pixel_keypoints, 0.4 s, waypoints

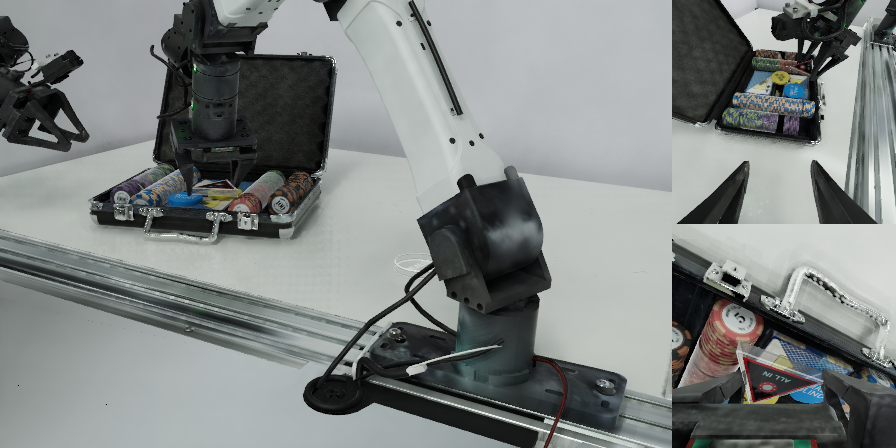R -173 -56 938, -15 77 62, -93 10 -34, 59. L -392 -127 996, 81 56 14, -6 32 -94, 62. Camera 318, 1 -95 -32

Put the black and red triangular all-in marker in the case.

R362321500389432496335438503 L166301500224381498249363502
